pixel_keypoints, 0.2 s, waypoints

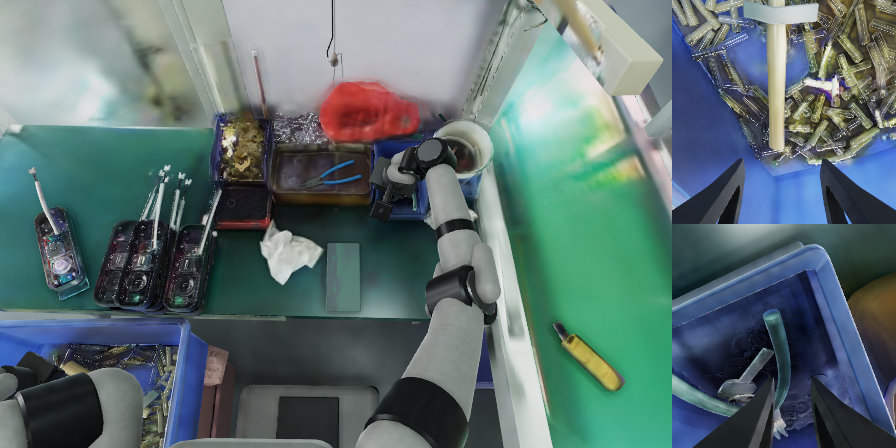R 136 -87 965, 2 23 97, -93 -36 11, 22. L -559 327 768, 0 45 89, -43 80 -41, 47. Camera 1108, 0 -46 -89

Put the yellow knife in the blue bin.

R574413444576447449557433453 L174738500206773498232720502
